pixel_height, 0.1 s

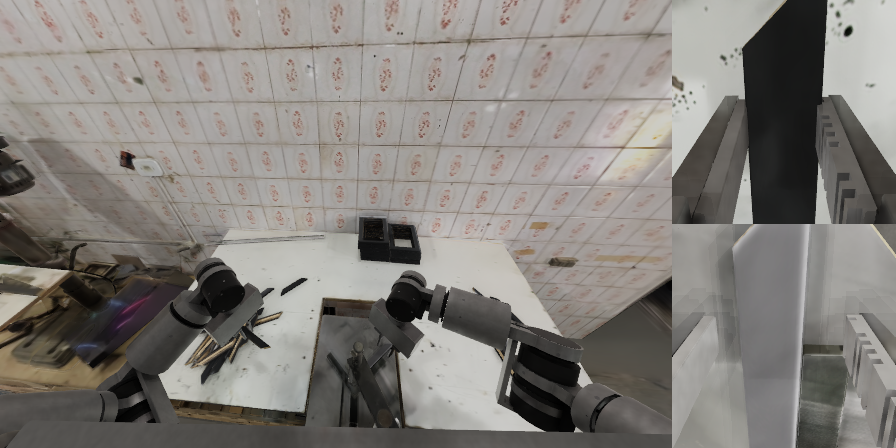R 133 751 297, -14 98 -12, 65 0 -76, 36. L -283 682 318, 0 100 1, 54 0 84, 19. Base. Camera 779, -2 64 77, 100 2 0

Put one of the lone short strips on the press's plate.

R388342055500499500499 L247332097500500500481 B500500500
